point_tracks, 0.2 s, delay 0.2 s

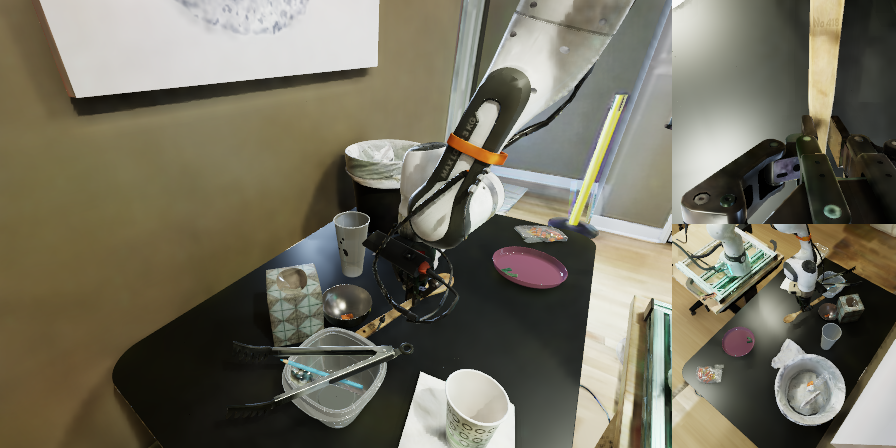R 174 167 734, 4 89 46, -60 -35 72, 16. Camera 567, -3 -88 -47
0: (417.2, 253.2, 0.678)
1: (419.2, 302.2, 0.721)
2: (406.9, 294.0, 0.746)

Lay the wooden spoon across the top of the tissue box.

0: (413.0, 232.3, 0.679)
1: (412.6, 280.8, 0.727)
2: (405.9, 276.6, 0.741)
